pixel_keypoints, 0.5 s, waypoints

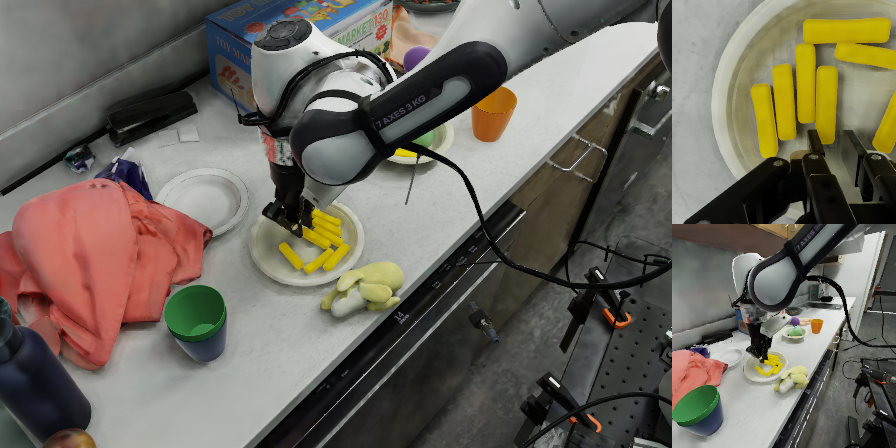R -55 1 1015, 2 65 76, -59 62 -51, 20. Camera 802, -1 -64 -77

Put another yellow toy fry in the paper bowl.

R462427509475493510457519508
